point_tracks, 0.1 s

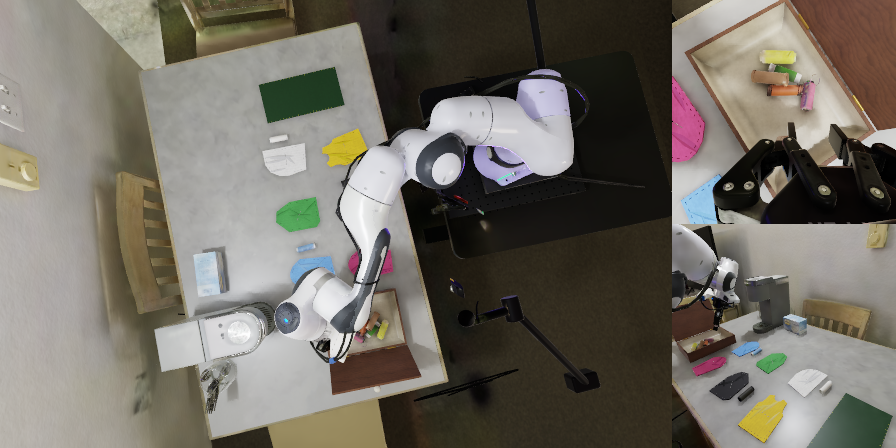R 14 309 1296, 36 29 89, -40 91 -13, 44. Camera 1414, 0 -10 -99
0: (325.1, 326.4, 1.189)
1: (345.1, 319.5, 1.300)
2: (336.5, 340.0, 1.292)

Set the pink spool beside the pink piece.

0: (326.0, 329.9, 1.218)
1: (349.8, 324.5, 1.321)
2: (339.7, 343.4, 1.317)
